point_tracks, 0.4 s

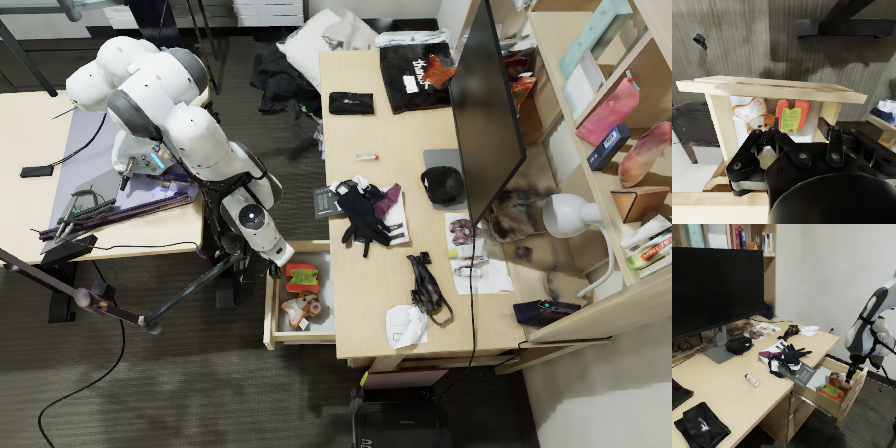R -187 131 1409, 7 44 90, -10 -89 44, 70. Camera 1275, 1 -44 -90
0: (271.3, 250.0, 1.301)
1: (279.4, 277.1, 1.389)
2: (278.4, 251.5, 1.429)

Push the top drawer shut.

0: (250.2, 252.0, 1.293)
1: (265.3, 276.6, 1.383)
2: (260.4, 251.3, 1.420)
